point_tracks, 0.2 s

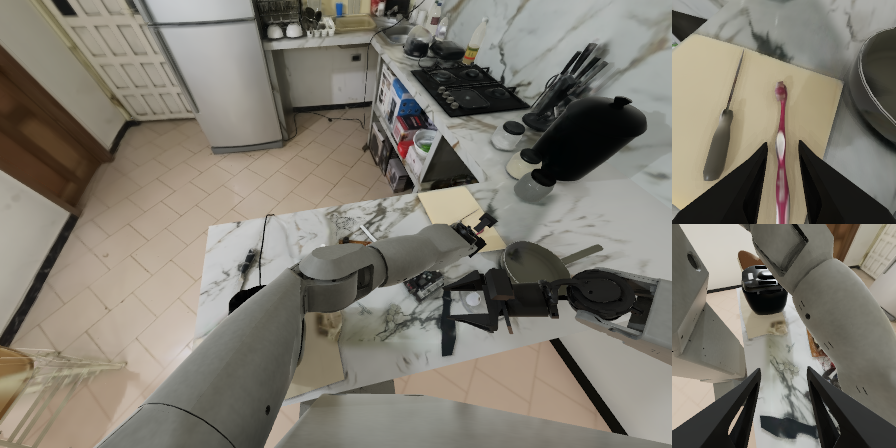R 235 160 462, -82 22 53, 12 -83 55, 54. L 480 58 819, 59 6 80, 56 69 -47, 36. Base. Head 0 56. Camera 734, 0 -56 -83
0: (525.2, 299.5, 0.399)
1: (454.1, 321.7, 0.442)
2: (448.5, 284.7, 0.483)
10: (464.2, 239.7, 0.723)
11: (475.3, 245.7, 0.806)
12: (462.4, 234.5, 0.832)
base: (0.000, 0.000, 0.000)
head: (0.000, 0.979)

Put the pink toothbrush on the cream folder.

0: (525.2, 299.5, 0.400)
1: (454.2, 322.1, 0.442)
2: (448.4, 284.4, 0.483)
10: (463.8, 239.7, 0.724)
11: (475.1, 245.9, 0.807)
12: (461.8, 234.3, 0.834)
